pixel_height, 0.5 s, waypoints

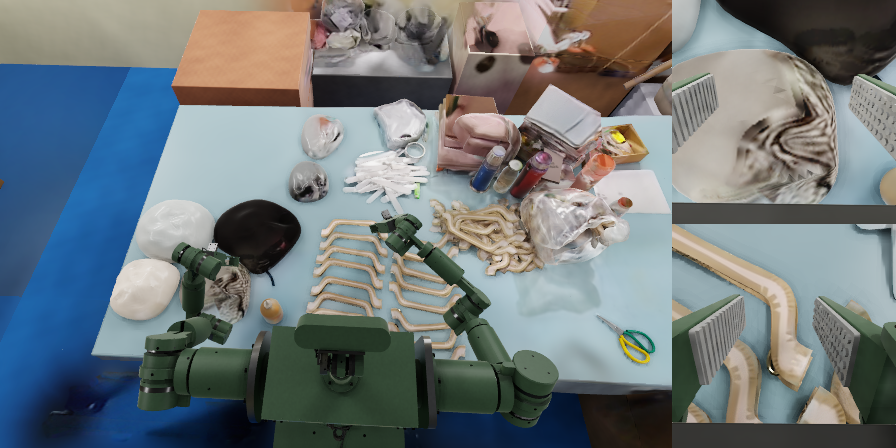R 163 1295 711, -20 87 45, 91 0 41, 49. L -410 1213 515, 2 95 32, 100 0 -7, 85. Camera 1350, -1 88 48, 100 1 0

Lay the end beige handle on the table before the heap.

R379228016501501500502 L224262137
